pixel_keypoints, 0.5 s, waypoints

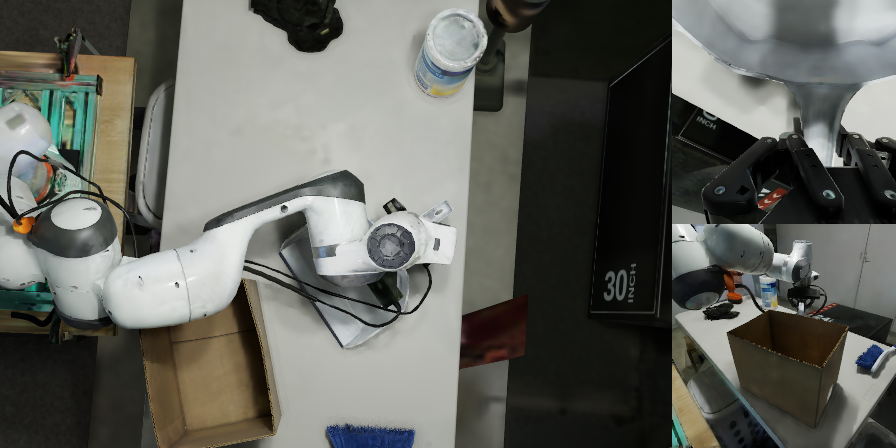R 149 10 1490, 20 -7 98, -57 -82 6, 32. Camera 1563, 1 -9 -100

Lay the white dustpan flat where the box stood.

R539352509547356510537349508
